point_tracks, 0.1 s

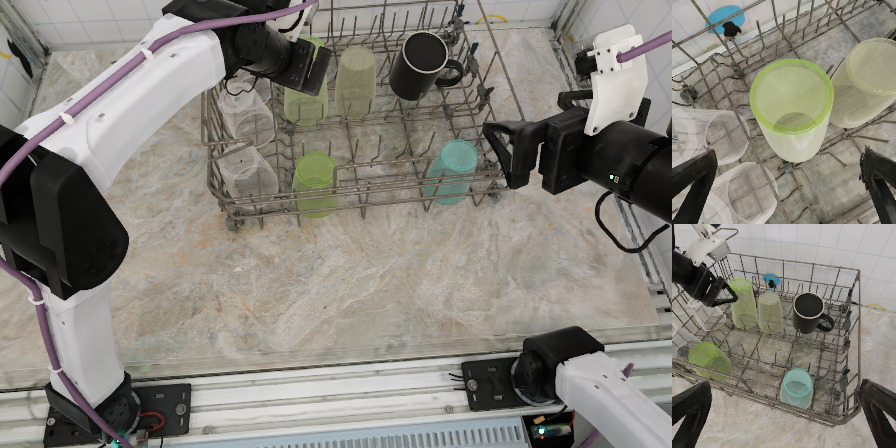R 207 -115 458, -38 -52 76, 91 -36 20, 96. L -69 -252 677, 19 -21 96, 93 37 -10, 94. Camera 686, 0 -44 -90
0: (631.6, 162.7, 0.366)
1: (484.3, 133.5, 0.447)
2: (573.5, 99.3, 0.469)
10: (265.6, 50.9, 0.562)
11: (325.4, 76.1, 0.671)
12: (258.9, 52.1, 0.683)

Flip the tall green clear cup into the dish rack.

0: (632.4, 162.7, 0.366)
1: (484.6, 133.5, 0.446)
2: (573.9, 99.6, 0.469)
10: (219.5, 38.7, 0.481)
11: (302.9, 67.8, 0.583)
12: (230.2, 37.7, 0.601)
